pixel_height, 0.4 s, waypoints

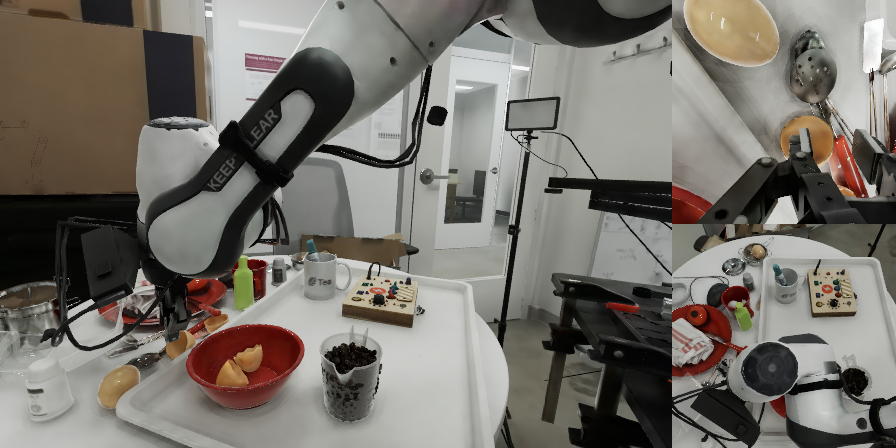R -269 277 495, -25 93 27, -59 -37 72, 32. Camera 336, 0 19 98, 100 -2 0

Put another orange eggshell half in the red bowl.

R171336034501501501501
